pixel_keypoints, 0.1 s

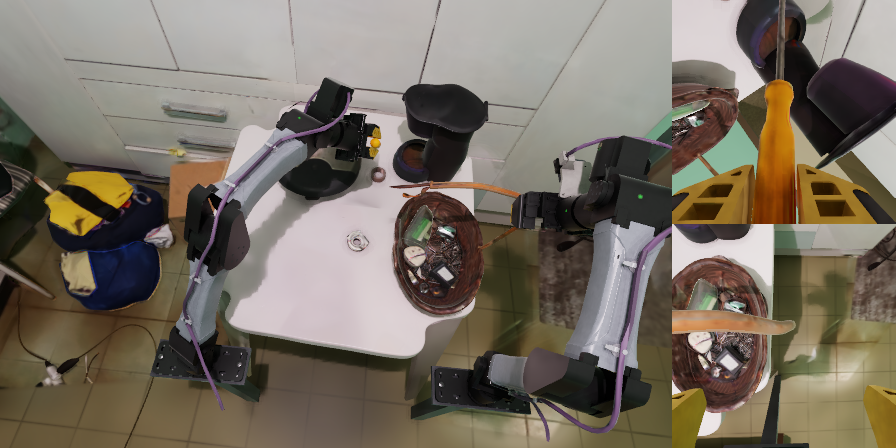R 396 -13 759, 3 5 100, 99 10 -3, 93. L 88 -185 929, 70 1 71, 17 -97 -15, 20. Camera 965, 1 -48 -88

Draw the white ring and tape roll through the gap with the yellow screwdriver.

R747482500 L502370503539385506536398500
